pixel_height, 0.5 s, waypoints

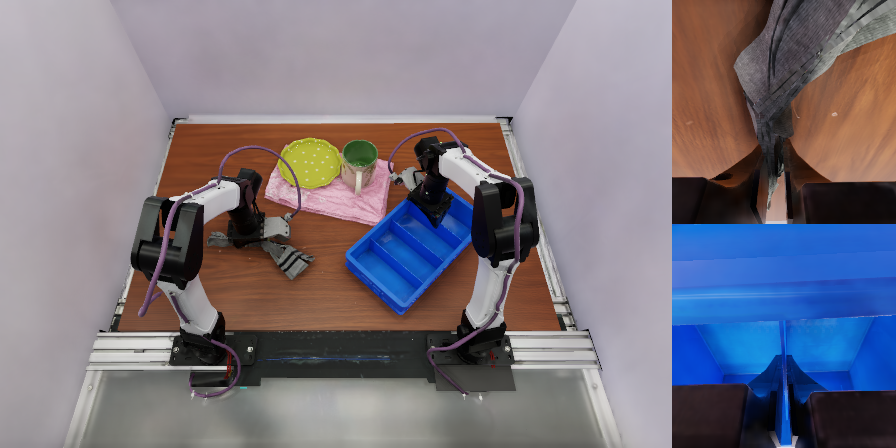R 267 896 530, 1 100 -1, 71 0 70, 3. L -263 934 486, 2 100 -1, 5 -1 -100, 10. Camera 947, 0 86 51, 100 0 0

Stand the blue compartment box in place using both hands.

R434222052500500500497 L212244017500507502490
